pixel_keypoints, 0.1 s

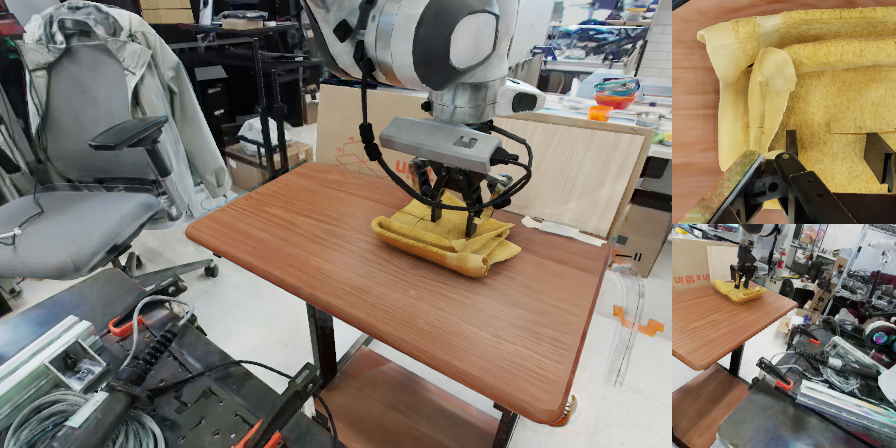R 174 0 577, 8 83 55, -76 -31 57, 52. Camera 349, -6 -84 -53

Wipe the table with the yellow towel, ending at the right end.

R649421443663552440611524449
